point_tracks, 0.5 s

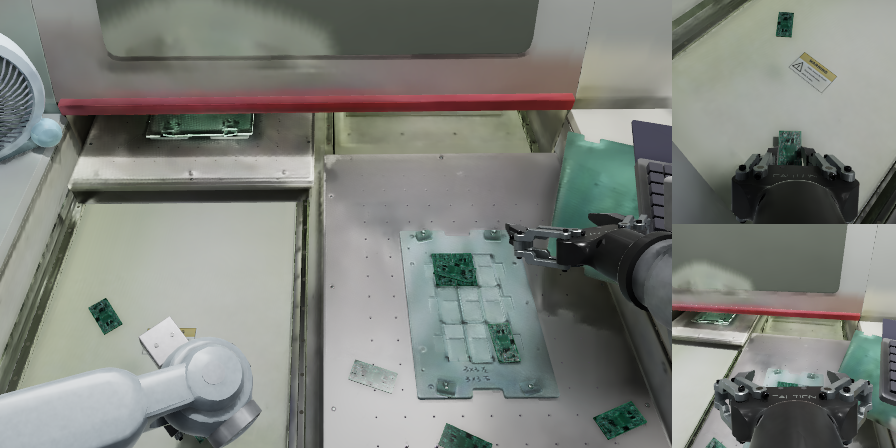R 244 -4 657, -16 -24 96, 98 -11 13, 101. L -207 278 833, -26 40 88, 73 -52 45, 33. Camera 857, 0 -65 -76
0: (612.3, 250.6, 0.542)
1: (497.8, 226.7, 0.649)
2: (596.1, 214.9, 0.665)
10: (197.5, 404.7, 0.727)
11: (209.0, 402.3, 0.845)
12: (178.6, 426.5, 0.821)

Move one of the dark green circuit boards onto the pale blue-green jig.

10: (278.8, 348.5, 0.733)
11: (285.8, 353.8, 0.850)
12: (259.2, 365.7, 0.838)
